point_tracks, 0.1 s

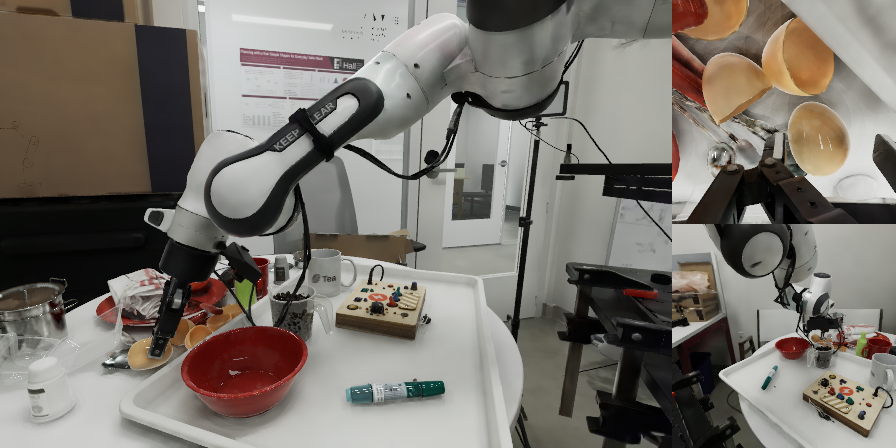R -277 184 527, -35 94 2, 38 16 -91, 61. Camera 322, 0 -98 -19
0: (184.1, 270.4, 0.525)
1: (159.8, 330.8, 0.564)
2: (154.8, 356.0, 0.490)

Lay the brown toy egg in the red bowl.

0: (177.9, 282.8, 0.529)
1: (153.5, 341.2, 0.569)
2: (148.3, 368.3, 0.496)
